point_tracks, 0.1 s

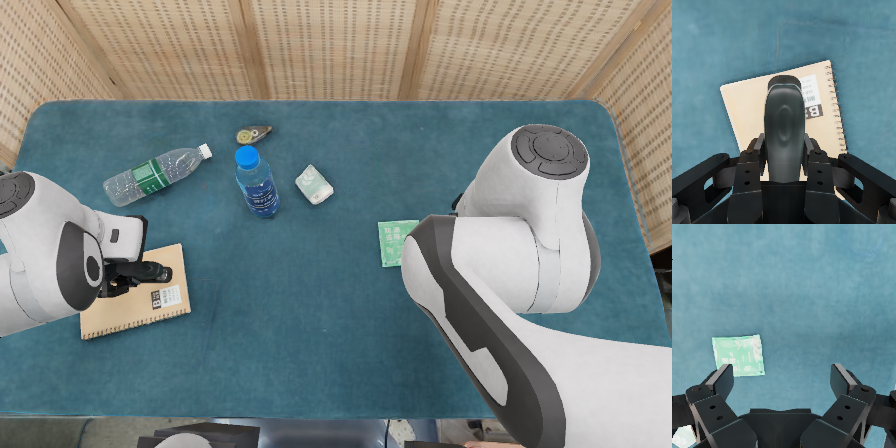R 197 52 705, 0 37 93, 0 93 -37, 85. L -376 87 805, 2 37 93, 2 93 -37, 29. Camera 879, 0 -38 -93
0: (480.2, 230.0, 0.593)
1: (454.3, 226.1, 0.724)
2: (461.0, 288.2, 0.686)
10: (98.7, 250.9, 0.693)
11: (130.6, 284.2, 0.796)
12: (134.7, 258.4, 0.814)

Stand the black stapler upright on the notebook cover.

0: (480.1, 229.9, 0.593)
1: (454.3, 226.1, 0.724)
2: (460.9, 288.2, 0.686)
10: (88.3, 262.6, 0.723)
11: (120.4, 286.4, 0.830)
12: (122.5, 276.2, 0.838)
